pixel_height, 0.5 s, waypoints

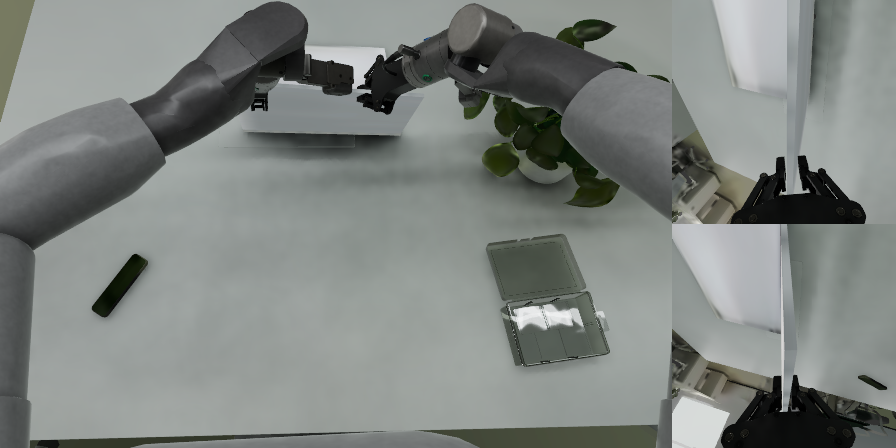R 60 635 478, -51 81 28, -2 32 -95, 9. L -117 627 484, -19 86 47, 1 48 -88, 15. Camera 858, 2 93 36, 100 -2 0

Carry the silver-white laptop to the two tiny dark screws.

R358100219498499502491 L255091226500500502486
